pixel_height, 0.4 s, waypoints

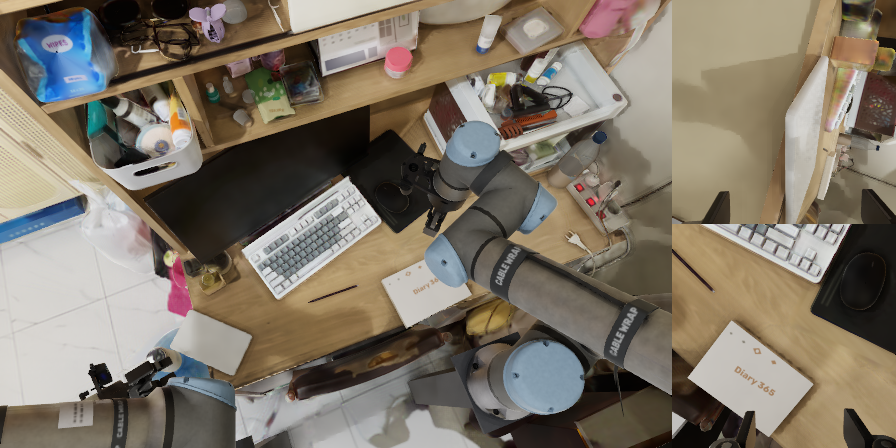R 218 909 374, 0 100 0, 42 0 91, 62. L -411 1179 75, 78 33 54, 15 -93 35, 87. Camera 1202, 0 93 37, 100 0 0

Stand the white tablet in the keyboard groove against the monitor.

R486229305500500500499 L174367024499501500500
